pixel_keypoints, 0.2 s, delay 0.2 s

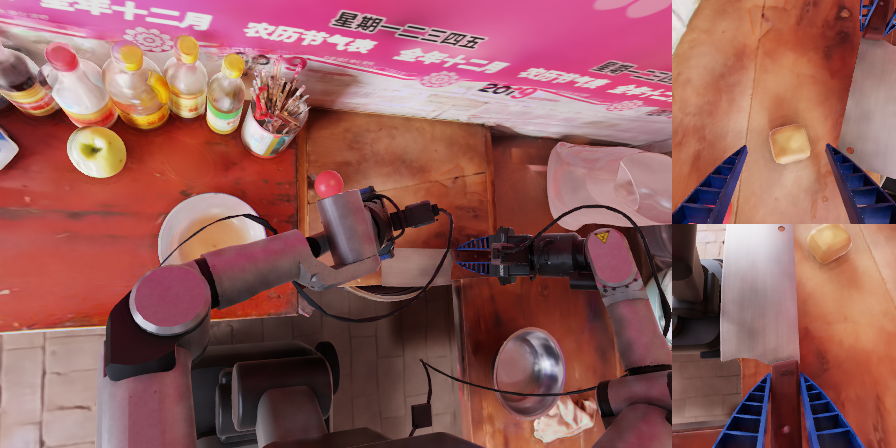R 291 73 966, -79 5 62, 2 -99 10, 28. L 98 -8 871, 30 -9 95, 29 96 0, 78. Camera 863, 34 -10 -94

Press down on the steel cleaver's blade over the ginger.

R681547500626554502626541499 L539506503557534503542463503
